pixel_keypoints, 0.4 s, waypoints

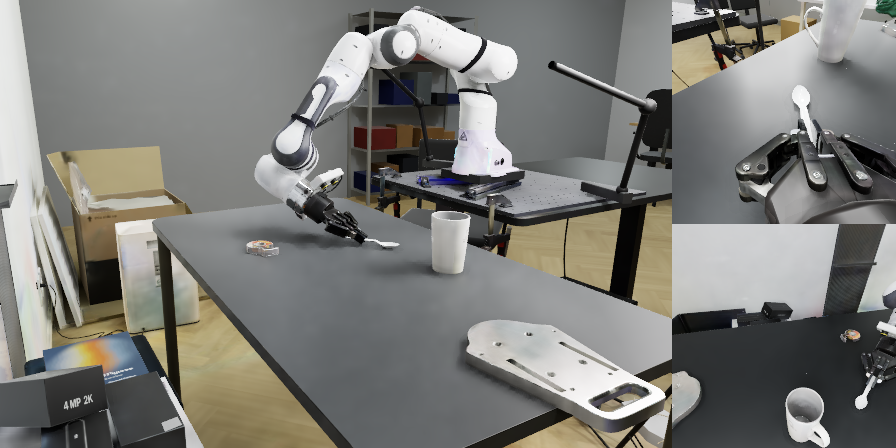R 66 35 1406, 80 56 -21, -40 24 -88, 12. Camera 417, 0 -97 -26

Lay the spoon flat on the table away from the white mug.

R489481498526517495524520503
